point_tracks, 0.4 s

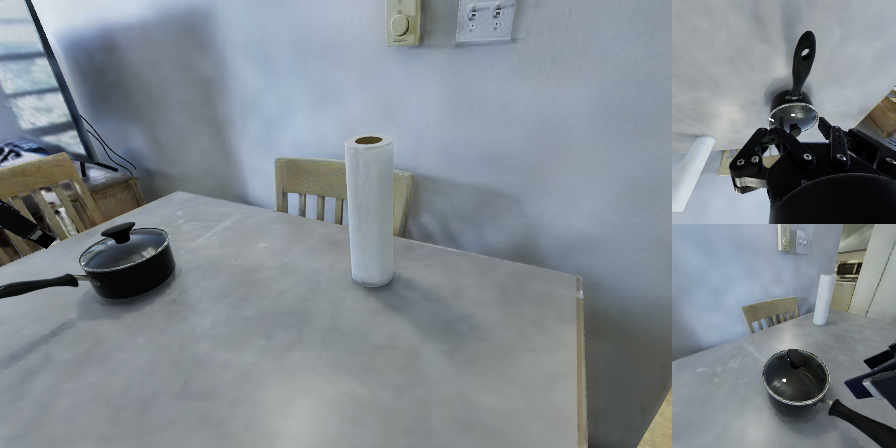R -504 20 591, 24 57 79, -86 -26 45, 63. Camera 434, -7 -88 -46
0: (-41.0, 190.4, 0.497)
1: (48.7, 243.0, 0.572)
2: (25.4, 229.5, 0.610)

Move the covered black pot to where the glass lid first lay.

done
